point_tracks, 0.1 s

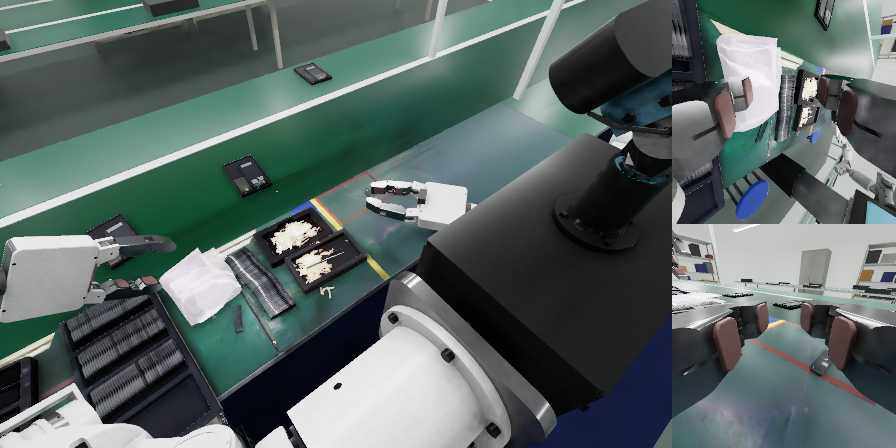R 111 -90 1060, -95 -18 24, 30 -75 59, 52. L -421 97 812, 51 0 86, 45 -85 -27, 101. Camera 832, -1 -64 -76
0: (409.6, 201.7, 1.031)
1: (368.5, 203.5, 1.038)
2: (373.9, 187.4, 1.081)
10: (107.0, 269.9, 0.709)
11: (169.6, 243.2, 0.796)
12: (153.7, 284.5, 0.828)

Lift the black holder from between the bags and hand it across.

0: (409.8, 202.6, 1.048)
1: (370.3, 196.4, 1.079)
2: (381.7, 183.1, 1.119)
10: (108.1, 272.2, 0.711)
11: (170.4, 245.4, 0.798)
12: (154.7, 286.6, 0.830)
